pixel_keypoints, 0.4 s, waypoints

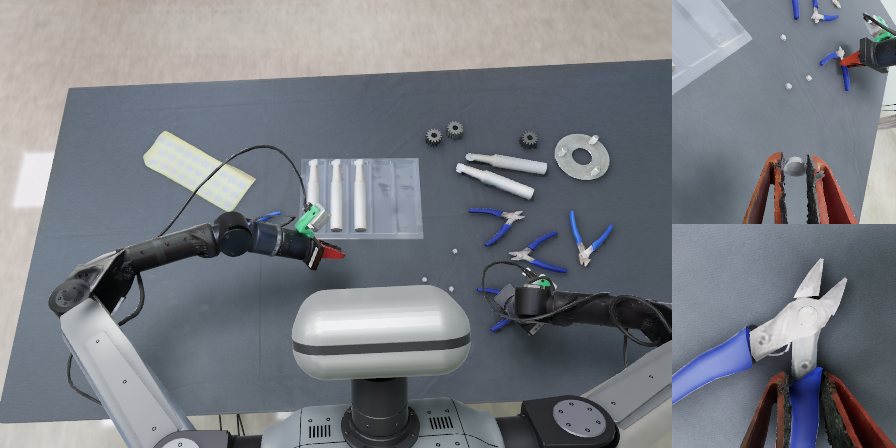R 404 200 1157, 20 21 96, 68 67 -29, 16. L 3 61 1060, 83 18 53, 43 41 -81, 10. Camera 1165, -2 -39 -92

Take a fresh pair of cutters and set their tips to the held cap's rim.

R688620473676620474682630478 L451530500503547504499541496
